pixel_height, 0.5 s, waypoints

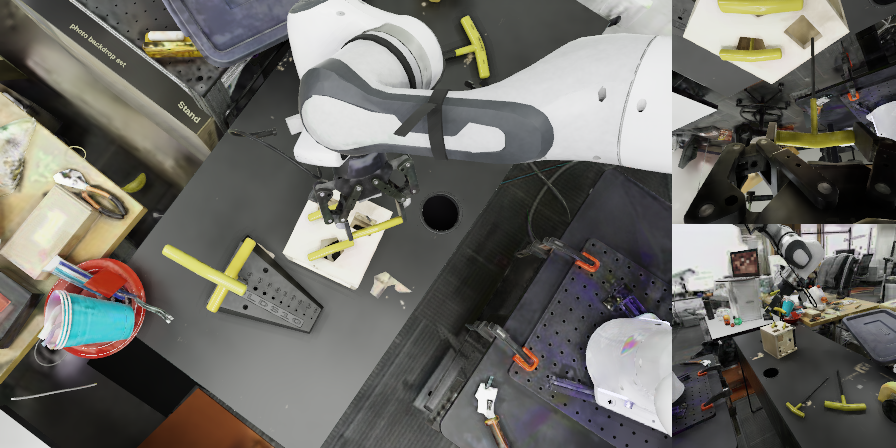R 58 858 114, 23 72 -66, 94 -1 33, 79. Camera 1111, 0 99 14, 100 0 0

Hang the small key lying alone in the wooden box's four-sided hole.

R369224215491500498460
